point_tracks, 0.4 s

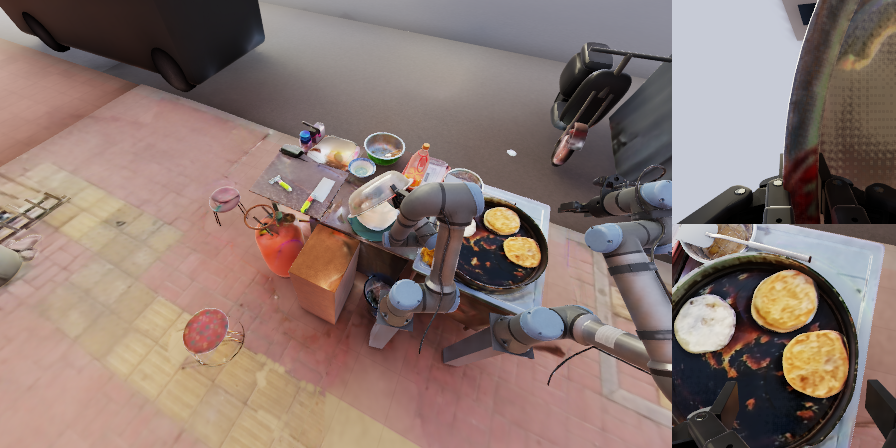R 896 -43 987, 9 11 99, 98 17 -11, 87. L 259 -164 1189, -55 -81 19, -18 34 93, 17. Camera 1224, 0 -56 -83
0: (600.5, 207.1, 0.868)
1: (556.4, 210.4, 0.993)
2: (586.7, 215.1, 0.981)
10: (408.3, 209.3, 1.167)
11: (390.9, 190.2, 1.207)
12: (394.0, 186.4, 1.172)

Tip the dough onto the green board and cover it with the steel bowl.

10: (402.6, 205.0, 1.184)
11: (386.3, 185.4, 1.216)
12: (387.9, 183.4, 1.197)
